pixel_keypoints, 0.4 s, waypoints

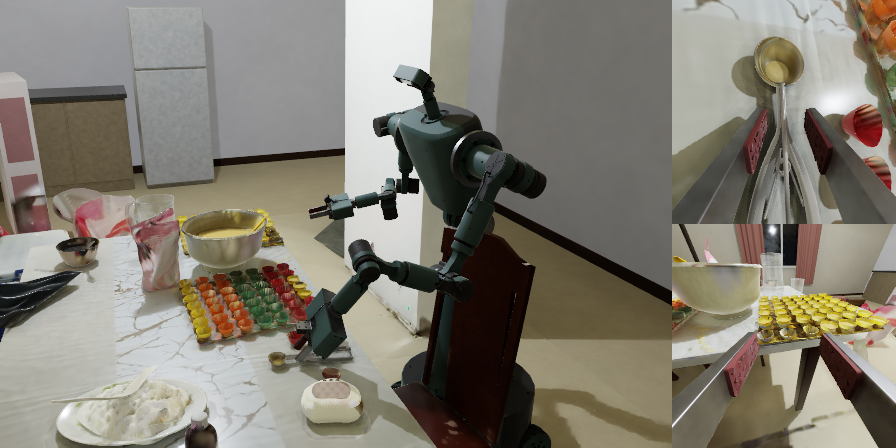R -85 -39 2239, -97 24 -2, -11 -35 93, 48. L -87 308 1486, -58 71 39, -17 -57 80, 28. Camera 827, 0 -94 -34

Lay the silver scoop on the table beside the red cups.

R509473500478488502476481498 L494629497465665499467690495
